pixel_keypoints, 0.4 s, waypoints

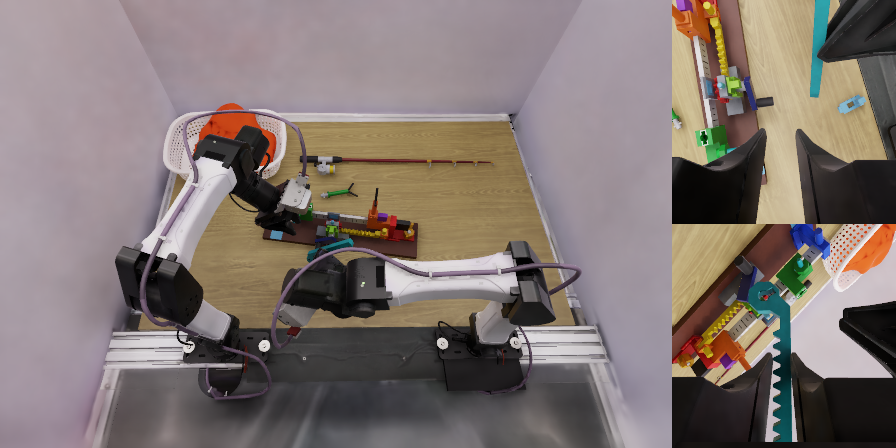R -31 70 794, -37 -17 91, -67 -63 -39, 15. L -90 3 814, 72 49 49, -29 85 -44, 26. Camera 938, 1 -49 -87

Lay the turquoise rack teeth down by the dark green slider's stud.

R508576504493554502486547510 L420473510460536490470507498
